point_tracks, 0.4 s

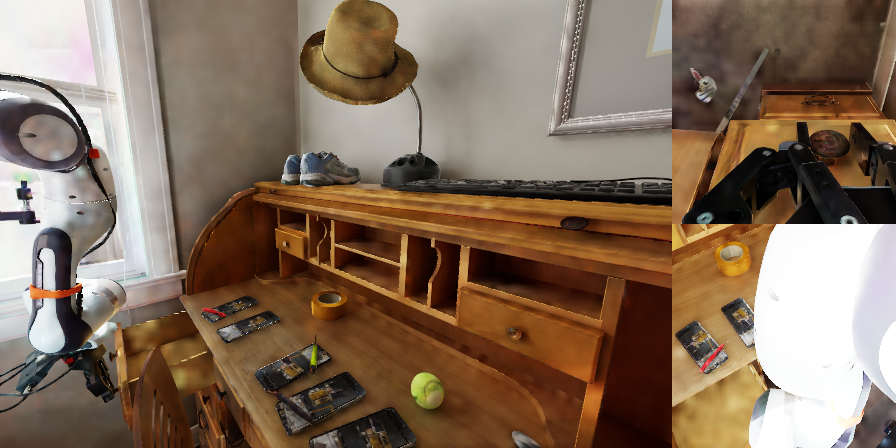R -604 445 727, 16 93 32, -64 -15 75, 32. Camera 638, 0 -98 -19
0: (87.9, 356.7, 0.689)
1: (108.6, 398.0, 0.708)
2: (108.3, 386.1, 0.747)

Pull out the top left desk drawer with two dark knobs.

0: (85.0, 357.4, 0.686)
1: (105.3, 395.3, 0.716)
2: (105.2, 390.7, 0.731)
